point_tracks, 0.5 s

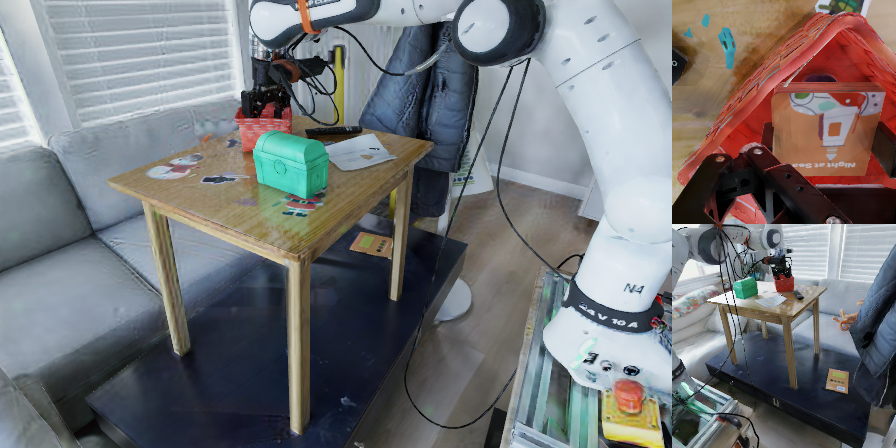R -174 -247 998, -13 79 60, -62 40 -67, 70. Camera 361, 1 -85 -52
0: (268.1, 78.1, 0.926)
1: (279.7, 122.1, 1.028)
2: (253.2, 130.6, 0.968)

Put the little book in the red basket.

0: (266.4, 81.5, 0.932)
1: (280.1, 124.2, 1.039)
2: (249.0, 134.1, 0.969)
